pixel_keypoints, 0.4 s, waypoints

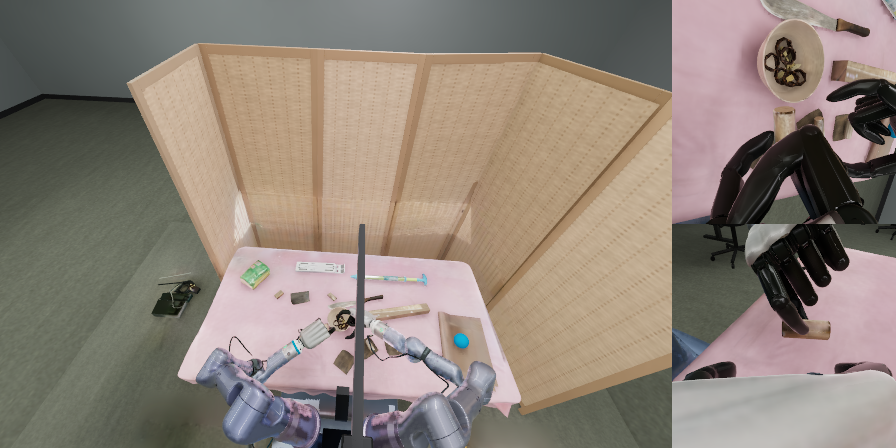R 31 438 1103, -83 55 5, -40 -66 64, 79, tips -14 79 131, -22 145 139, -28 80 91, -40 81 72, -56 80 65. L -37 449 1106, 53 44 72, 80 -55 -25, 20, tips 28 95 108, 52 117 129, 42 81 77, 52 80 59, 66 80 48. Camera 1233, 2 -70 -72

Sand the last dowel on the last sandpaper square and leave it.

R529638500506670503501640498t500500500i500500500m500500500r500500500 L481652499500658500497661496t500500500i500500500m500500500
